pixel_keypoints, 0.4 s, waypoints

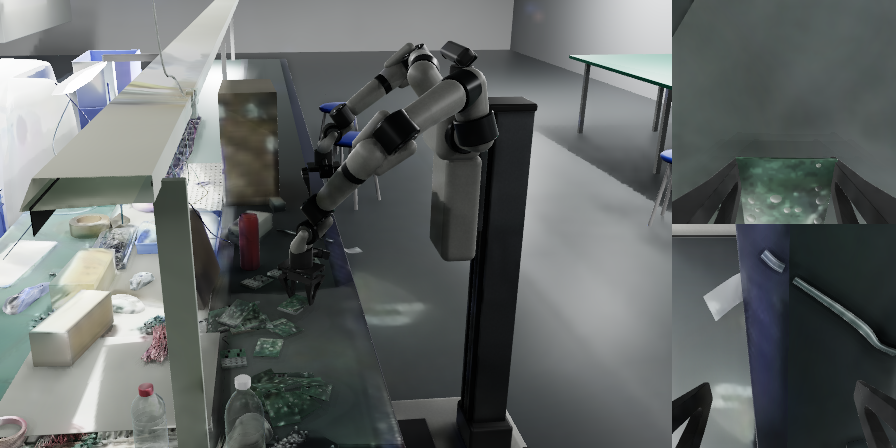R -38 -101 2277, 1 95 32, -99 5 -10, 89. L -87 186 1816, -1 94 35, 87 18 -46, 54. Camera 828, 0 -94 -34

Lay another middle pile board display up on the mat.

R487397500505451500471454500 L464512511476581511455573509
